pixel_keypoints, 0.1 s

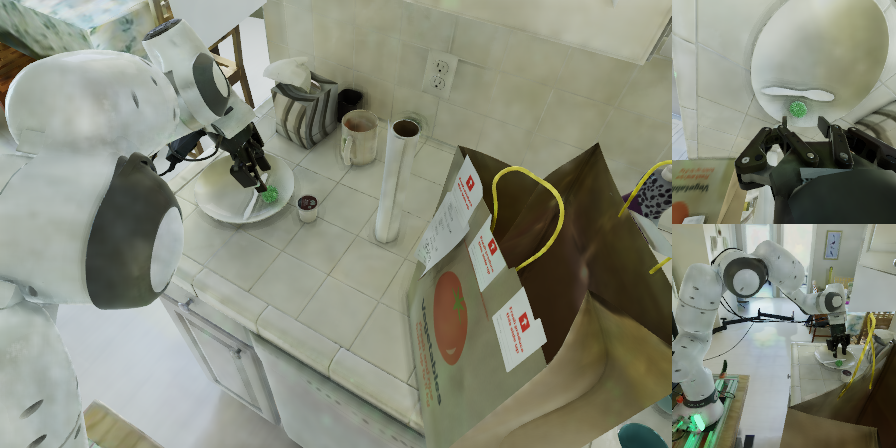R -150 -96 954, 34 59 73, 3 -78 62, 58. Camera 762, 0 -62 -78

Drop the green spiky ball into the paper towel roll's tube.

R402381517429461518432423513
